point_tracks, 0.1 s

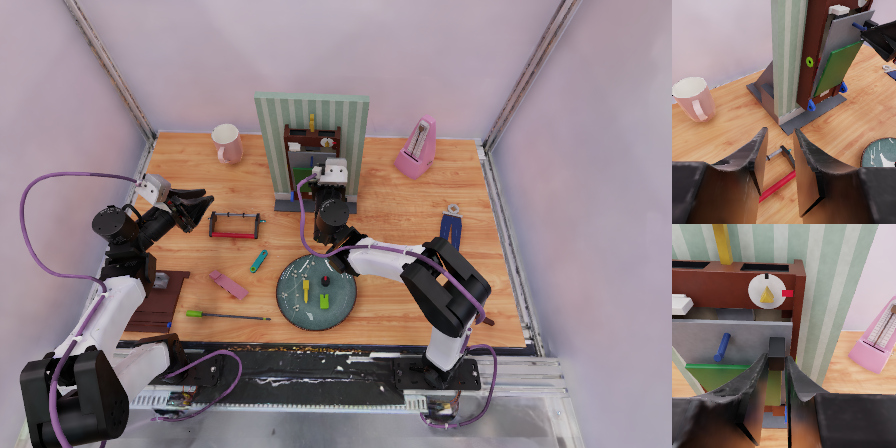R -14 -134 847, 3 -93 37, 100 3 0, 14. L -296 -64 797, 61 -69 38, 79 53 -30, 24. Camera 917, 2 -50 -86
0: (328.5, 214.1, 0.803)
1: (323.2, 167.8, 0.847)
2: (337.3, 168.2, 0.847)
10: (161.6, 232.8, 0.751)
11: (211.0, 200.4, 0.791)
12: (197.7, 190.4, 0.804)

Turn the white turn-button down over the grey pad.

0: (329.0, 209.2, 0.801)
1: (326.3, 164.6, 0.851)
2: (334.6, 164.9, 0.851)
10: (183.6, 229.0, 0.744)
11: (229.7, 193.8, 0.787)
12: (214.8, 185.0, 0.798)
